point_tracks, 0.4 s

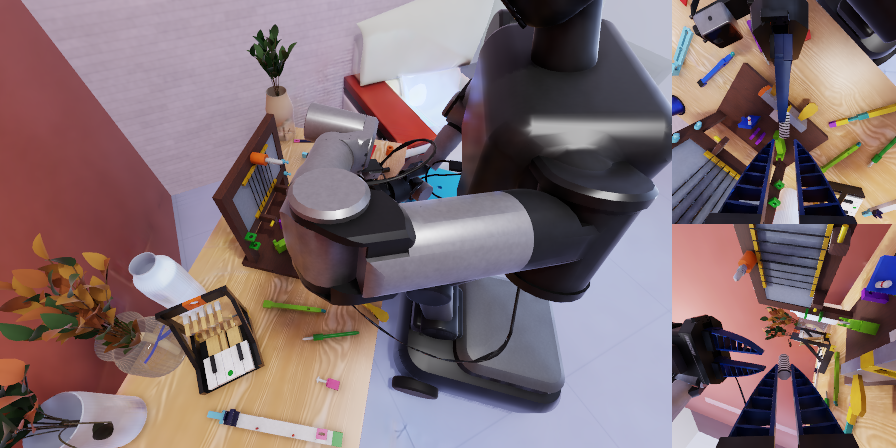R 16 -45 794, -85 27 -46, -29 49 82, 15. L -7 -54 740, -6 41 91, 45 82 -34, 24. Camera 796, -1 -56 -83
0: (374.7, 198.5, 0.848)
1: (343.6, 204.8, 0.779)
2: (339.9, 211.5, 0.808)
10: (336.0, 178.5, 0.631)
11: (337.2, 210.2, 0.733)
12: (329.7, 197.1, 0.747)

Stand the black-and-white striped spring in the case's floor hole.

0: (374.8, 198.6, 0.848)
1: (342.8, 206.3, 0.785)
2: (340.7, 210.1, 0.802)
10: (337.3, 177.0, 0.624)
11: (338.1, 209.2, 0.726)
12: (330.3, 195.8, 0.741)
